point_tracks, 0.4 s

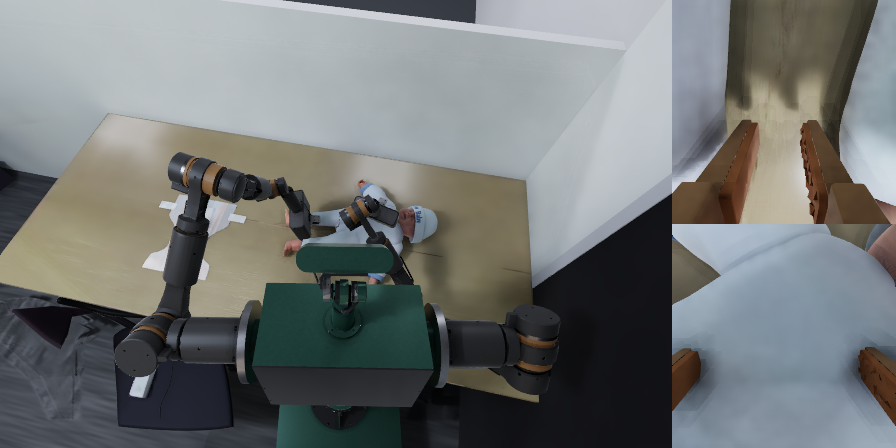R 146 -25 1208, 19 11 98, 90 38 -22, 72. L -98 20 1263, 21 48 85, 6 87 -50, 18. Camera 1141, 0 -49 -87
0: (375.5, 212.0, 1.091)
1: (366.0, 211.9, 1.218)
2: (390.7, 222.0, 1.198)
10: (299.0, 212.8, 1.160)
11: (309.0, 234.3, 1.253)
12: (308.8, 224.9, 1.273)

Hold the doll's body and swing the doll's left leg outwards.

10: (298.9, 207.5, 1.173)
11: (309.0, 235.7, 1.253)
12: (308.5, 213.9, 1.298)
